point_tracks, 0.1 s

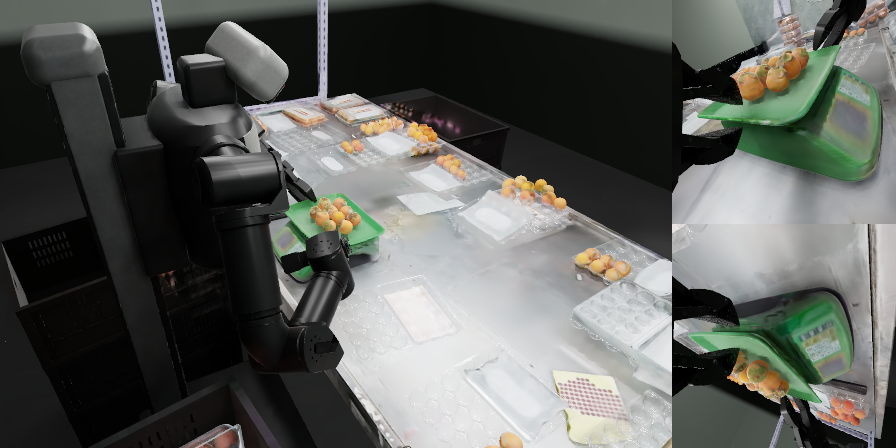R 9 64 1377, 10 -1 100, -30 -95 2, 30. L -79 -73 1595, 74 68 -2, -31 37 88, 31. Camera 919, 0 -84 -54
0: (335.0, 248.7, 1.257)
1: (341.7, 254.7, 1.376)
2: (336.4, 238.0, 1.377)
10: (285.6, 177.6, 1.598)
11: (310.2, 205.1, 1.618)
12: (314.3, 198.8, 1.573)

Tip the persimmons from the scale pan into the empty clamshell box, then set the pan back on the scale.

0: (335.1, 248.8, 1.261)
1: (340.1, 249.8, 1.380)
2: (338.0, 243.1, 1.381)
10: (286.5, 178.0, 1.598)
11: (312.4, 203.5, 1.603)
12: (314.0, 201.0, 1.586)
